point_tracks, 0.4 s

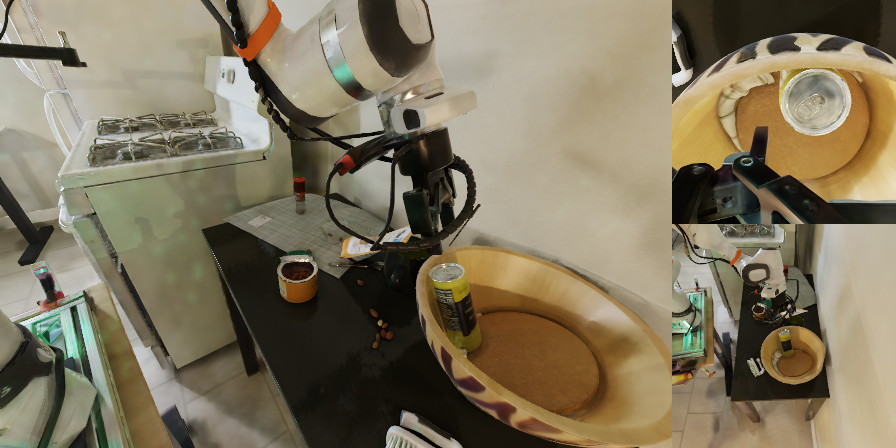R 166 24 405, 31 91 28, 56 -42 71, 80. Camera 447, 4 -84 -53
0: (425.9, 164.3, 0.371)
1: (433.0, 255.6, 0.369)
2: (450.6, 225.8, 0.441)

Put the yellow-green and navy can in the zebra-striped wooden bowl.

0: (426.2, 163.2, 0.369)
1: (433.5, 254.9, 0.367)
2: (451.1, 225.2, 0.438)
